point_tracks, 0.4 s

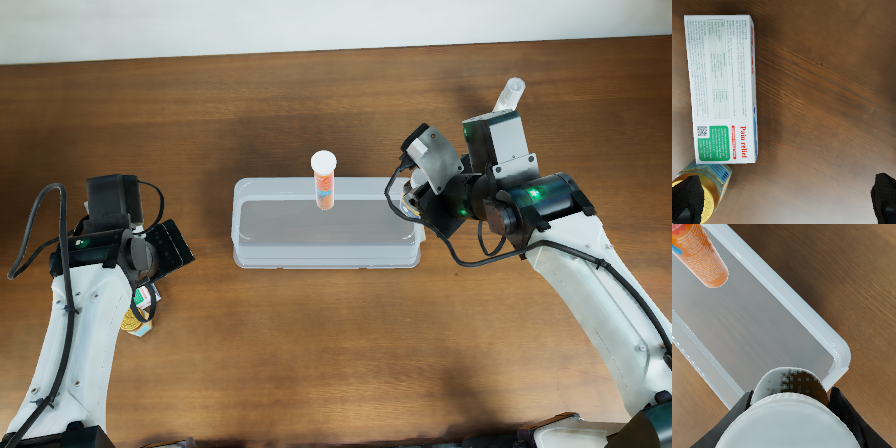R 116 -43 795, -44 -7 89, 68 -67 28, 33. L -279 56 831, -14 9 99, 86 -49 17, 78. Camera 909, 0 -36 -93
0: (472.3, 196.6, 0.687)
1: (404.7, 206.5, 0.787)
2: (428.7, 182.0, 0.802)
10: (131.5, 259.2, 0.713)
11: (179.0, 245.0, 0.839)
12: (119.1, 277.8, 0.823)

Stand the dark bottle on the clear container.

0: (435.0, 186.2, 0.687)
1: (370.5, 196.2, 0.784)
2: (390.3, 172.9, 0.798)
10: (85.9, 231.4, 0.726)
11: (146.8, 231.7, 0.851)
12: (87.4, 264.9, 0.836)
